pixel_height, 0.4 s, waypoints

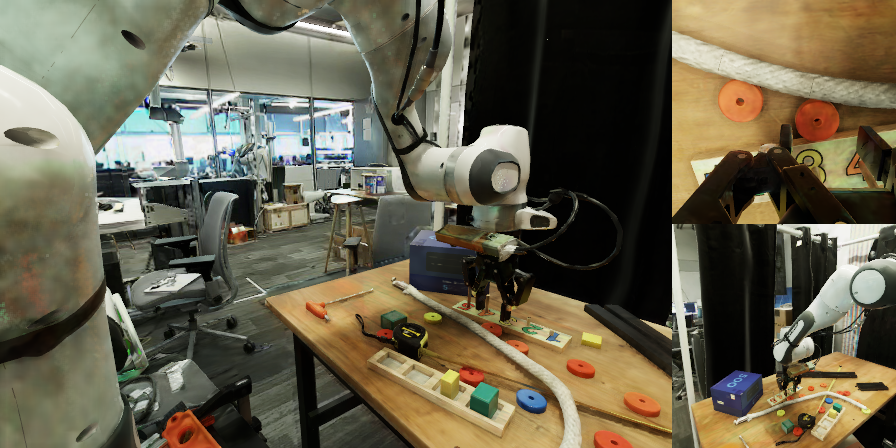R 296 308 598, 0 100 0, -48 0 88, 47. Camera 355, -1 21 98, 100 3 0

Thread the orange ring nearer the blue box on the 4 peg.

R491326014500494501499
